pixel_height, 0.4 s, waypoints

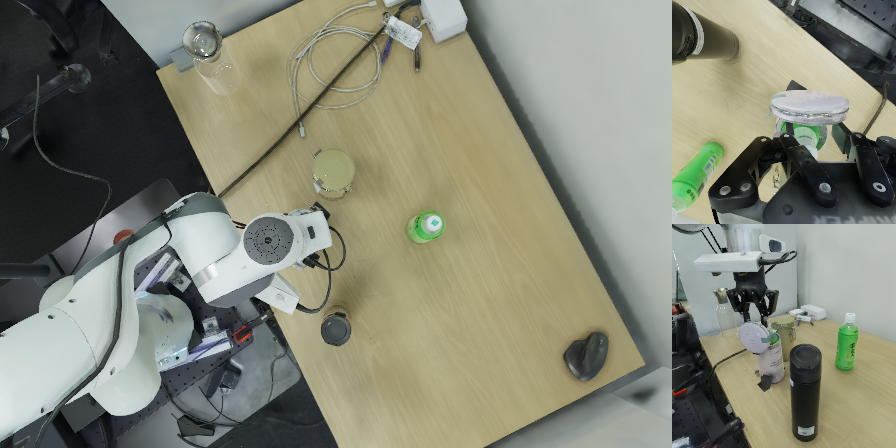R -101 1135 42, -1 100 0, -88 -1 47, 48. Camera 1361, 0 100 8, 100 0 0

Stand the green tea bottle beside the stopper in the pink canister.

R299232256493527504501
